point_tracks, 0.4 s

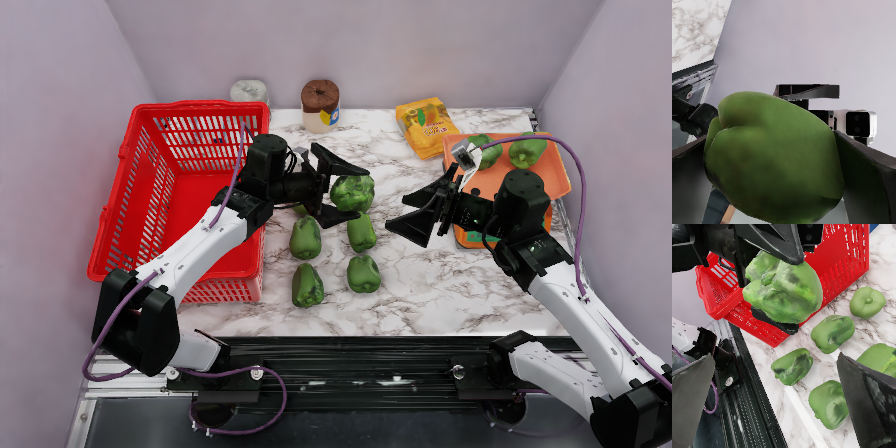R 121 -29 756, -91 -33 27, 40 -45 80, 103. L 39 -62 801, 90 -11 42, 15 -83 -54, 88. Camera 959, 0 -49 -87
0: (468.2, 229.5, 0.723)
1: (392.7, 223.0, 0.707)
2: (411.4, 194.4, 0.805)
10: (297.7, 196.9, 0.750)
11: (361.4, 166.2, 0.772)
12: (351.5, 215.3, 0.830)

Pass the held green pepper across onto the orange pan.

0: (468.2, 229.5, 0.723)
1: (392.6, 223.1, 0.707)
2: (411.4, 194.3, 0.805)
10: (297.4, 197.1, 0.749)
11: (358.8, 175.7, 0.782)
12: (352.7, 206.3, 0.819)
